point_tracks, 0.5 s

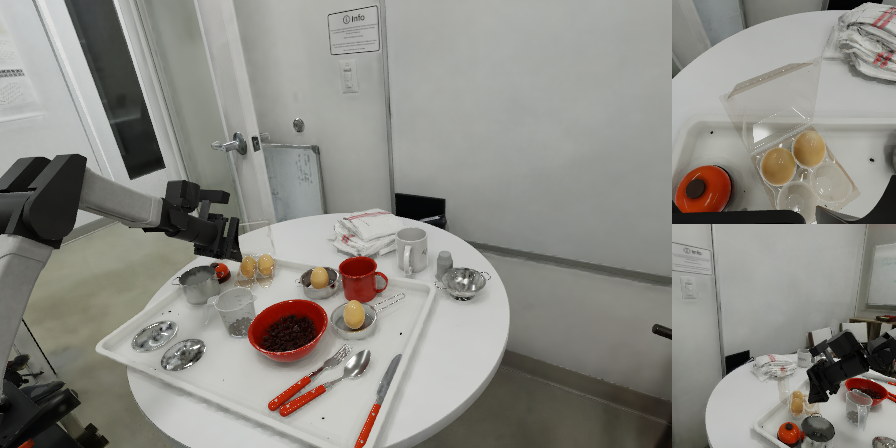R -269 86 942, 40 23 89, 90 8 -43, 58. Camera 560, -12 -89 -43
0: (194.1, 250.3, 0.835)
1: (217.5, 256.3, 0.958)
2: (241.6, 259.9, 0.925)

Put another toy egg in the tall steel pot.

0: (194.5, 248.3, 0.840)
1: (218.5, 252.3, 0.964)
2: (242.2, 256.1, 0.930)
